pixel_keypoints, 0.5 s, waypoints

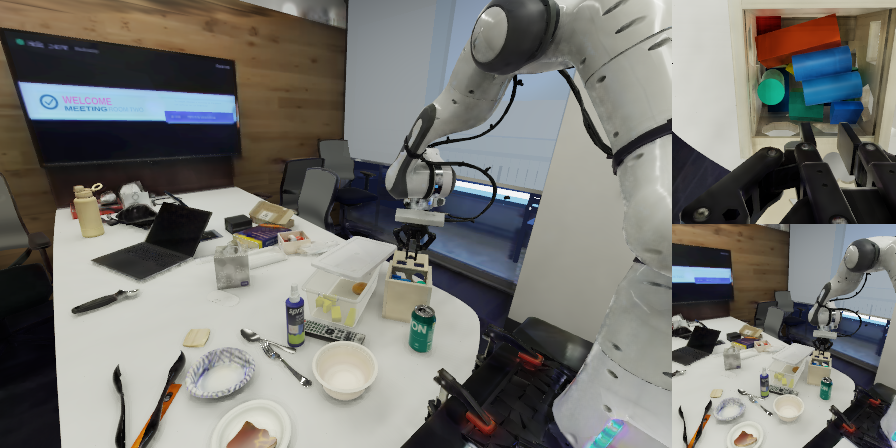R 247 105 973, -3 94 34, -96 -12 26, 24. Camera 609, 3 -94 -34

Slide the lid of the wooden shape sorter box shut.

R579499569578548570572547563
